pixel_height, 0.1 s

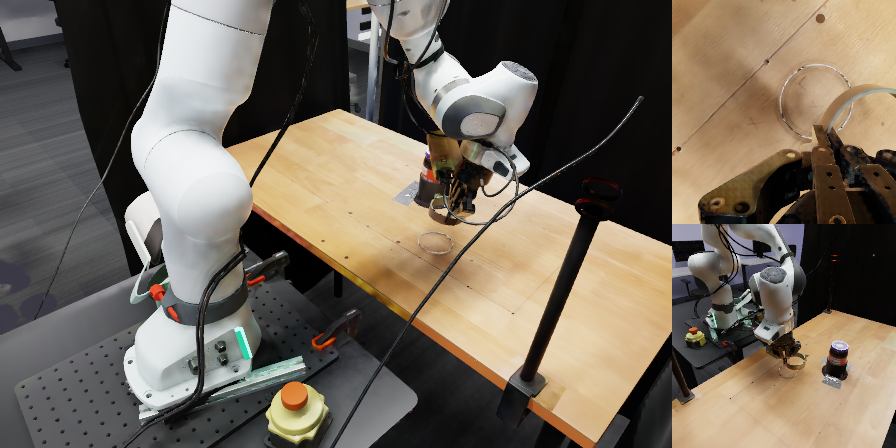R 250 596 852, -18 98 11, 4 -10 99, 4. Camera 674, 0 58 81, 100 0 0

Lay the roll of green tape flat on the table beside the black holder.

R473216076500507499496
